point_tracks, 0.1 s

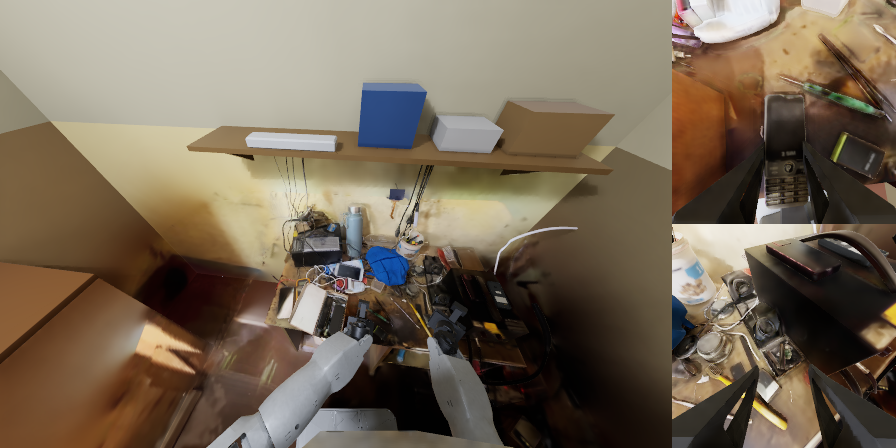R 443 375 751, 55 0 83, 74 47 -49, 59. L 105 434 813, 14 32 94, 97 16 -20, 43. Base. Camera 895, 0 -72 -70
0: (444.8, 332.2, 0.650)
1: (437.0, 311.0, 0.770)
2: (457.3, 325.2, 0.731)
10: (359.7, 330.1, 0.700)
11: (367.5, 326.4, 0.806)
12: (353.1, 322.5, 0.819)
base: (0.000, 0.000, 0.000)

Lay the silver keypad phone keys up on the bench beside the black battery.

0: (444.8, 332.3, 0.650)
1: (436.8, 310.9, 0.770)
2: (457.4, 325.2, 0.731)
10: (359.4, 330.0, 0.701)
11: (368.9, 326.6, 0.806)
12: (351.0, 321.8, 0.821)
